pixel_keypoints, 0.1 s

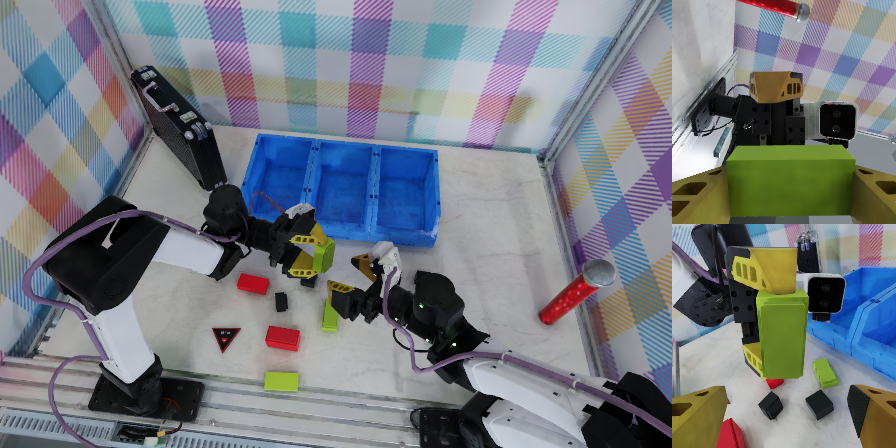R 16 91 729, -80 -41 44, 60 -48 65, 72. L -30 55 738, 94 29 -19, 11 -76 -64, 63. Camera 833, 2 -57 -82

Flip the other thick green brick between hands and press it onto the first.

R566622491494590485522548481 L425516500486523503482566497
